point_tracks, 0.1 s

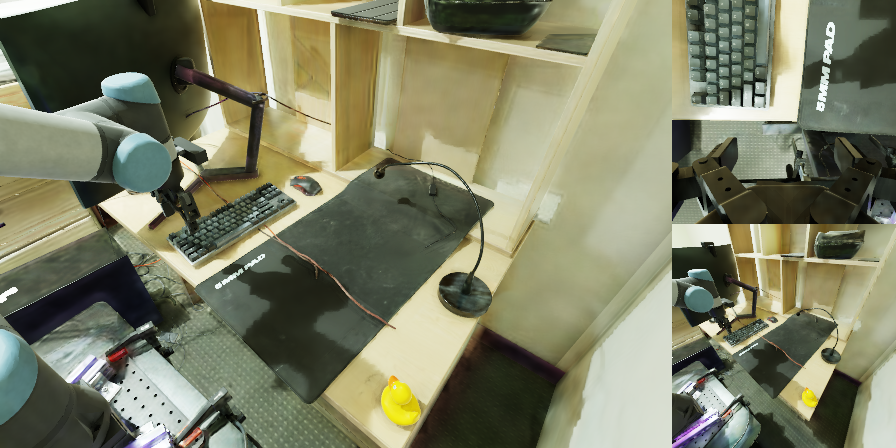R -338 -7 761, 1 76 65, 78 40 -48, 85. Camera 668, 0 -76 -65
0: (163.0, 174.1, 0.683)
1: (167.9, 211.8, 0.786)
2: (195.3, 230.8, 0.736)

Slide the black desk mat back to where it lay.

done
